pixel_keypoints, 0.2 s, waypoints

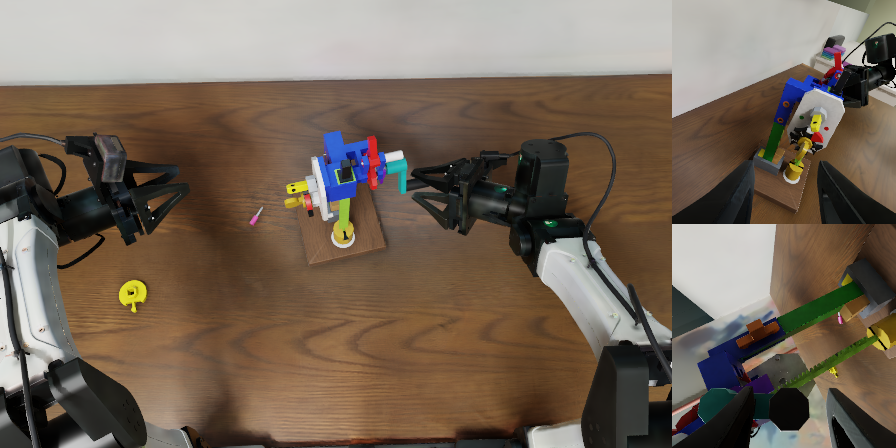R 131 -61 808, -84 -26 48, 12 76 63, 41. L -214 -58 690, 85 -38 36, 53 66 -54, 35. Camera 932, 0 -38 -93

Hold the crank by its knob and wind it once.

R659468498585413496584464500 L249486500349457498334416502
